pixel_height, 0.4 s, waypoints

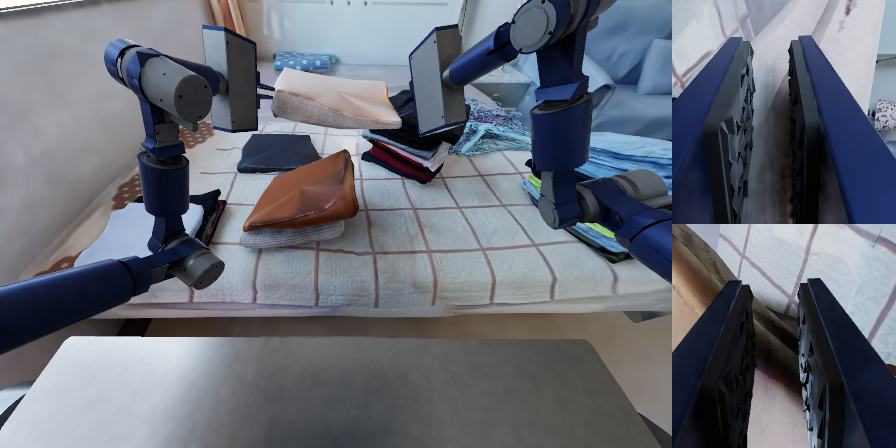R 165 223 558, -19 61 77, 24 79 -57, 11. L -152 199 577, 29 38 88, 13 -92 36, 9. Base. Camera 539, 1 76 65, 100 -2 0

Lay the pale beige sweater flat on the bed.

R402109317500500500499 L271093341500500500500 B499479500
